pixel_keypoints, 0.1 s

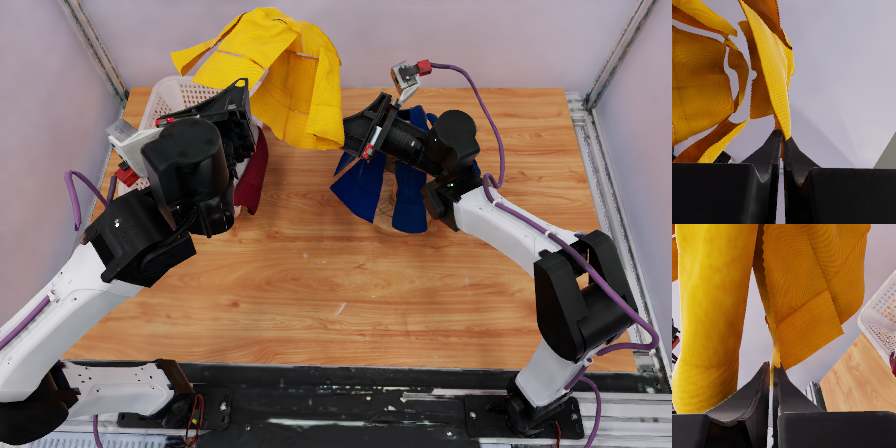R -18 -145 789, -90 -43 1, 3 -5 100, 4. L -124 -169 641, -12 -83 54, -8 -54 -84, 2. Camera 962, -2 -50 -87

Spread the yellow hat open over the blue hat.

R579394438504345468507346461 L384402491396285497402301491
